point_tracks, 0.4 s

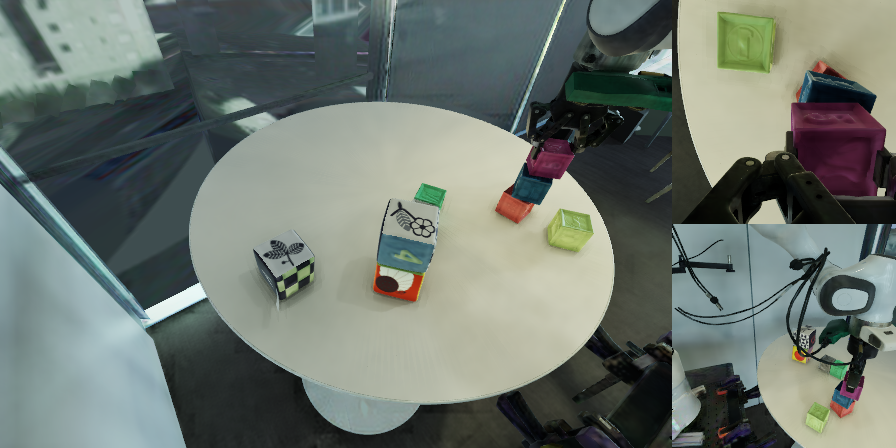R 409 -131 616, 1 69 73, -96 -19 19, 50. Camera 504, -1 -69 -72
0: (585.0, 93.3, 0.528)
1: (570.8, 157.7, 0.609)
2: (530.7, 152.4, 0.623)

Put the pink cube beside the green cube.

0: (588.8, 79.1, 0.513)
1: (562.2, 146.0, 0.596)
2: (544.4, 143.7, 0.602)
